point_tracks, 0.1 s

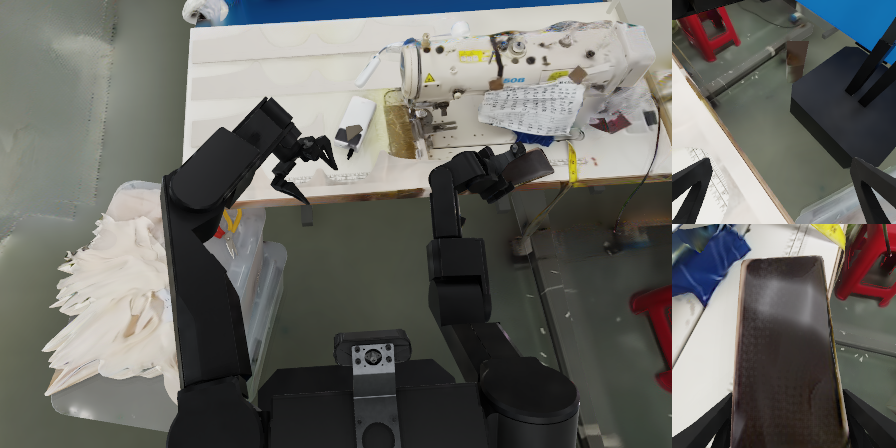R 392 -112 1208, 66 1 75, 38 86 -35, 71. L -37 -89 1102, 63 66 42, -59 75 -29, 99. Camera 1108, -2 -37 -93
0: (477.9, 172.7, 1.118)
1: (491.2, 161.7, 1.224)
2: (510.1, 193.2, 1.192)
10: (282.1, 143.4, 1.052)
11: (302.4, 203.5, 1.085)
12: (335.4, 163.6, 1.119)

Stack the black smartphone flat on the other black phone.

0: (479.1, 171.6, 1.119)
1: (494.3, 164.1, 1.222)
2: (509.2, 189.1, 1.196)
10: (282.1, 143.4, 1.052)
11: (302.4, 203.5, 1.085)
12: (335.5, 163.5, 1.119)
